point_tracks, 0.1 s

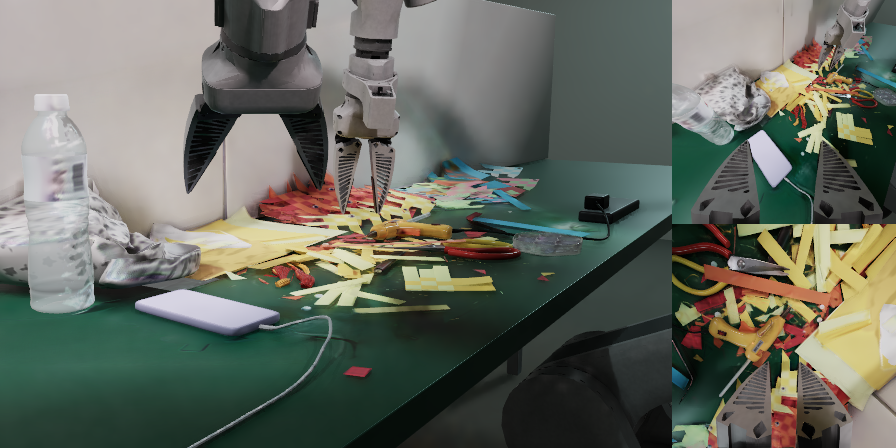R 40 -33 1235, -6 93 36, -98 0 -18, 48. L -82 -46 766, -12 64 76, 98 -3 19, 119. Camera 239, 0 -98 -18
0: (366.2, 131.9, 1.193)
1: (380.8, 203.8, 1.242)
2: (340.0, 203.7, 1.229)
10: (260.4, 86.5, 0.675)
11: (322.1, 177.1, 0.779)
12: (184.8, 180.1, 0.753)

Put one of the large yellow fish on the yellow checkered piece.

0: (366.1, 132.8, 1.193)
1: (379.0, 204.7, 1.241)
2: (340.4, 204.3, 1.229)
10: (260.4, 86.7, 0.675)
11: (322.3, 177.3, 0.779)
12: (184.9, 180.4, 0.753)
